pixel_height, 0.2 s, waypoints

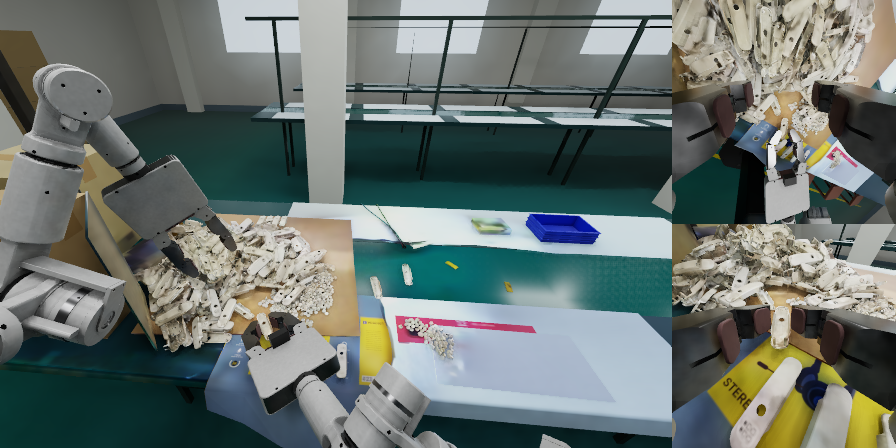R -190 632 472, -48 41 77, 85 1 52, 26. L -333 490 571, 20 96 21, 77 -29 57, 101. Base. Camera 662, 0 55 83, 100 0 0

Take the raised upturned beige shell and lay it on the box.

R262321038503490503499 L213258172500500500499 B500500500
